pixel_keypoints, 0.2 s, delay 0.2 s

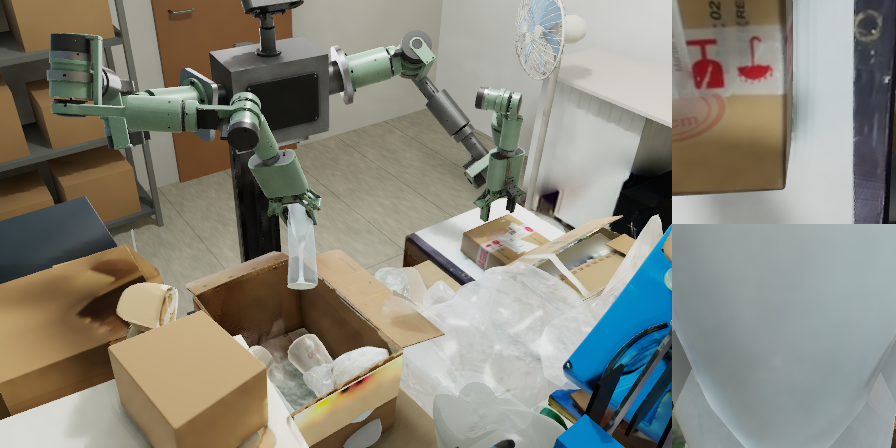R -77 -9 1438, 28 63 72, 96 -10 -28, 46. L 441 -23 1762, 0 82 58, -88 27 -38, 75. Camera 1188, 0 -83 -56

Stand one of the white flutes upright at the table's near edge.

R483407575493472555515460560 L666432500646495500673481500
